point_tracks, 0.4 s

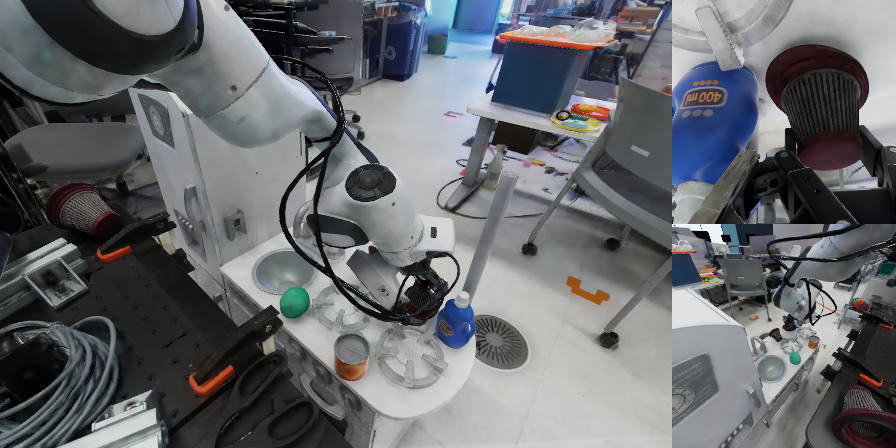R 193 128 718, 43 54 72, -50 -52 69, 50. Camera 595, 3 -81 -59
0: (412.2, 257.7, 0.631)
1: (439.0, 295.4, 0.694)
2: (416.3, 274.2, 0.742)

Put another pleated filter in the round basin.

0: (414.5, 225.7, 0.574)
1: (430.7, 259.6, 0.661)
2: (418.4, 252.0, 0.678)
